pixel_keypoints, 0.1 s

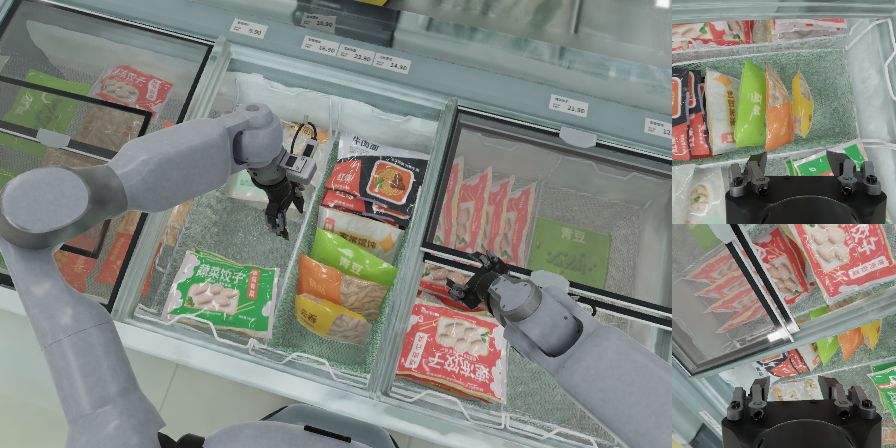R 221 79 1052, -18 -17 97, -68 73 0, 56. L -87 1 1215, 16 51 85, -39 82 -42, 68. Camera 1254, 0 -35 -94

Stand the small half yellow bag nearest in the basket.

R652593500639541500608590500 L431451492436527492455472494
